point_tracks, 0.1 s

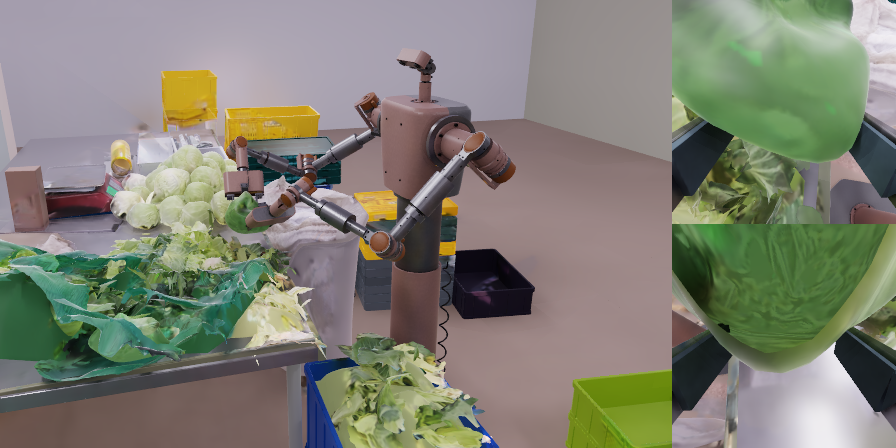R -329 -42 2158, 12 93 -35, -98 6 -19, 70. L -260 4 2010, -41 27 87, 87 -17 46, 70. Camera 825, 0 -94 -34
0: (243.8, 182.8, 2.201)
1: (258.3, 211.8, 2.167)
2: (233.4, 213.1, 2.150)
10: (270.5, 215.2, 1.905)
11: (271.7, 222.9, 2.030)
12: (247.1, 227.3, 1.989)

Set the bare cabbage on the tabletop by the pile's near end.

0: (244.0, 181.6, 2.209)
1: (258.7, 210.1, 2.174)
2: (234.8, 211.7, 2.156)
10: (271.4, 213.4, 1.921)
11: (271.7, 220.0, 2.047)
12: (247.8, 224.3, 2.006)
